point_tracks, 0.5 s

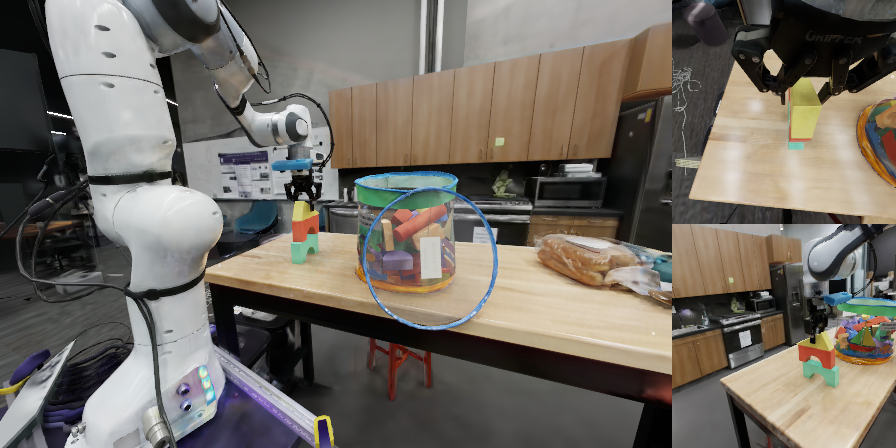R -116 -54 890, 4 98 21, 94 4 -33, 60. Camera 308, -4 -98 -21
0: (302.1, 175.7, 0.865)
1: (294.6, 209.0, 0.903)
2: (314.3, 209.4, 0.877)

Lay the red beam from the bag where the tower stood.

0: (304.4, 130.6, 0.820)
1: (296.2, 167.7, 0.857)
2: (317.0, 166.8, 0.832)
